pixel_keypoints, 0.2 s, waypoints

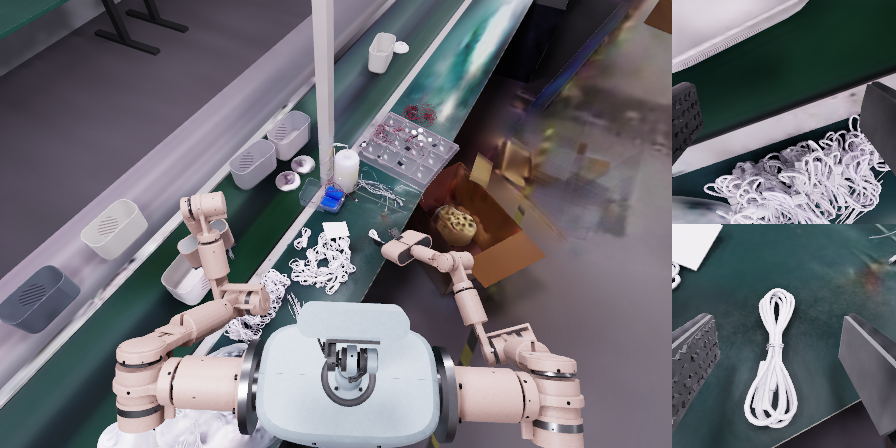R 180 51 1438, -46 -21 86, 82 -47 33, 65. L -385 129 1257, -1 52 85, 77 -54 34, 82. Camera 1270, 1 -55 -83

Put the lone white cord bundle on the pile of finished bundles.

R563533512538528513551515509 L374533500
